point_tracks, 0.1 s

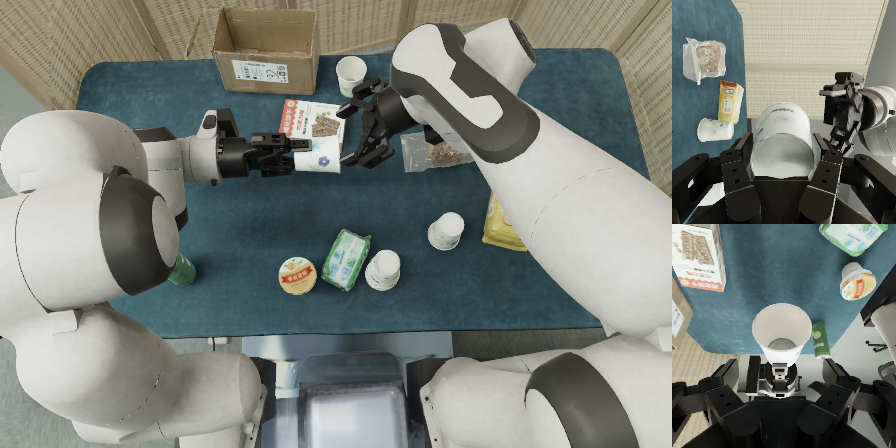R 13 -151 847, -70 27 66, 6 95 -32, 85. L -57 -130 901, 100 -5 3, 1 -32 -95, 58. Camera 1063, 0 -31 -95
0: (397.2, 108.5, 0.768)
1: (341.2, 111.5, 0.863)
2: (345.4, 164.9, 0.830)
10: (240.6, 157.5, 0.898)
11: (304.2, 144.2, 0.865)
12: (306.3, 163.4, 0.938)

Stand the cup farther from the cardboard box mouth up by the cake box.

0: (397.4, 108.7, 0.768)
1: (341.4, 111.7, 0.863)
2: (345.5, 165.0, 0.830)
10: (240.9, 156.5, 0.895)
11: (304.6, 142.9, 0.861)
12: (306.9, 162.0, 0.935)
